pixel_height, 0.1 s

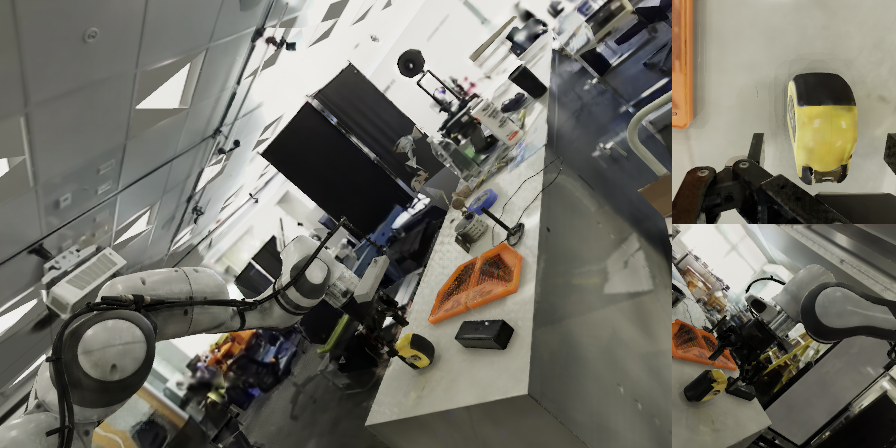R -180 361 832, 0 100 -1, -59 -1 -81, 88. Camera 442, -9 8 99, 66 75 0

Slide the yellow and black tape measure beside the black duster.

R407343069501501499500
